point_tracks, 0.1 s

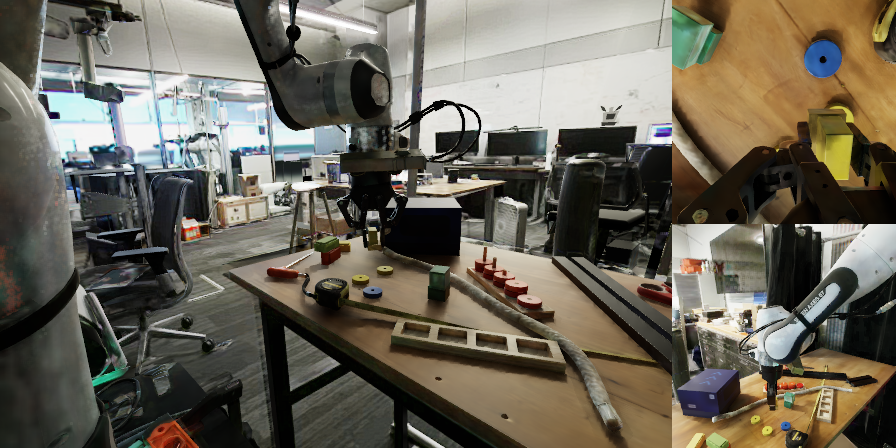R 74 33 688, 7 97 22, -100 6 3, 25. Camera 280, -3 -98 -22
0: (371.0, 179.6, 0.661)
1: (385.2, 240.0, 0.688)
2: (362.0, 241.4, 0.689)

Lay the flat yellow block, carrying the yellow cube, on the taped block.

0: (397.9, 175.8, 0.632)
1: (402.7, 240.3, 0.655)
2: (392.0, 239.8, 0.661)
